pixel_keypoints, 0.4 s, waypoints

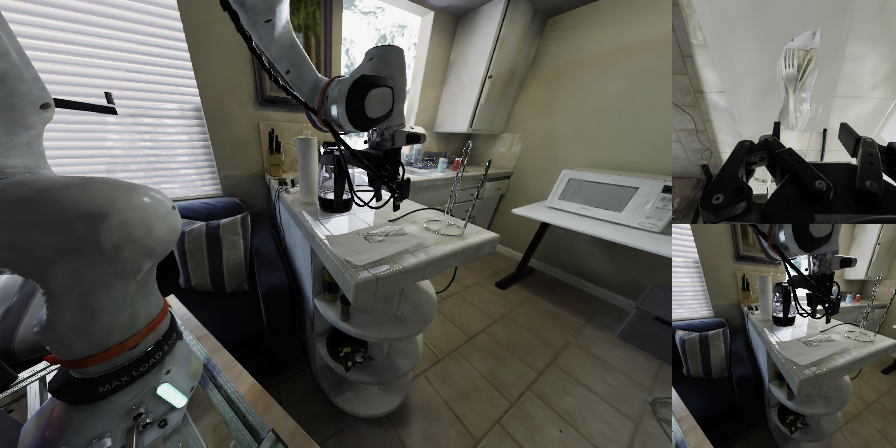R 151 -58 559, 16 80 58, -50 -44 75, 71. Camera 288, 3 -91 -42

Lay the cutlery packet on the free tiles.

R549458572558519565541501549
